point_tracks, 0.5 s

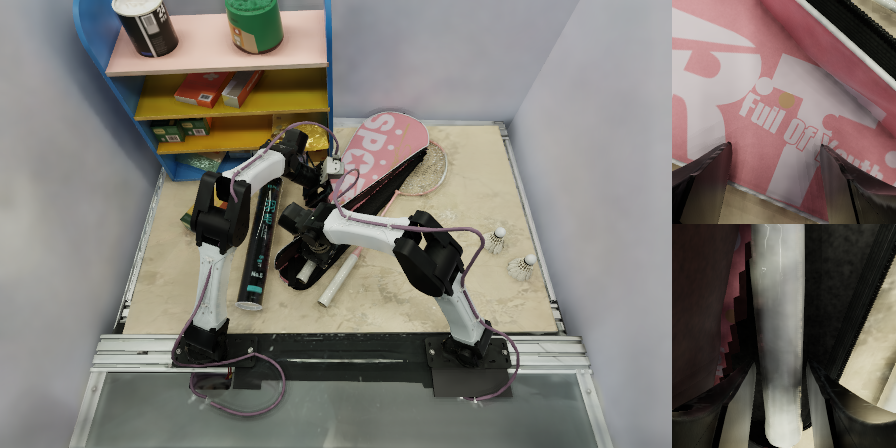R -58 92 1009, 1 20 98, 86 50 -11, 34. L -18 -79 1082, 78 33 53, -2 86 -51, 60. Camera 954, 0 -49 -87
0: (311.5, 252.7, 0.891)
1: (306.3, 252.9, 1.012)
2: (323.4, 263.0, 1.006)
10: (295.5, 181.0, 1.018)
11: (329.6, 208.5, 1.061)
12: (330.3, 186.1, 1.102)

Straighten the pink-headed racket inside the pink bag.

0: (310.5, 252.2, 0.873)
1: (305.1, 252.2, 0.993)
2: (323.1, 262.8, 0.987)
10: (298.4, 183.0, 1.021)
11: (331.6, 211.1, 1.066)
12: (332.1, 188.6, 1.108)
